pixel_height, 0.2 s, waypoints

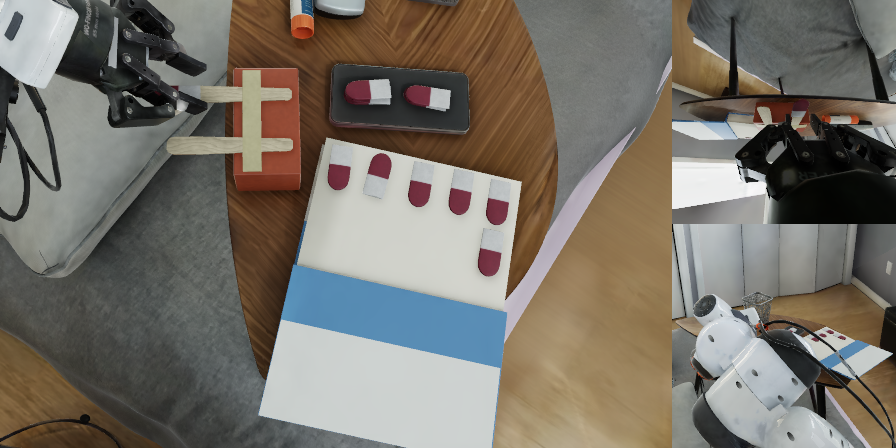R -132 583 308, 63 78 5, -7 -1 100, 40. Camera 629, 3 96 27, 100 -3 0

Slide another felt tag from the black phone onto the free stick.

R192080065500501500499
